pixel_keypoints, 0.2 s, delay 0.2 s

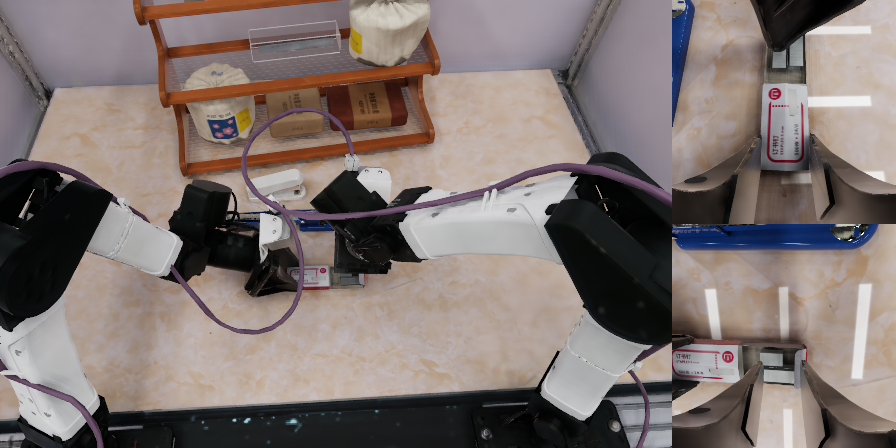R 29 58 807, -11 0 99, 99 4 11, 29. L -63 82 816, 92 19 35, 5 82 -57, 38. Camera 745, 0 -56 -83

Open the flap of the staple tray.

R510568510496558513523558506 L389557500462596502462554498
